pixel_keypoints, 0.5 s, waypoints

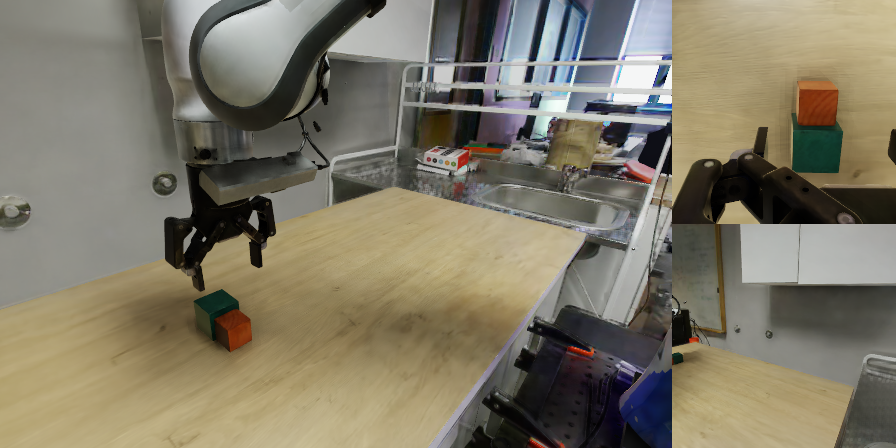R -151 76 502, -2 93 37, -68 26 -69, 88. Camera 370, 2 -93 -37

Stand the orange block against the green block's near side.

R384458500425558502355602496
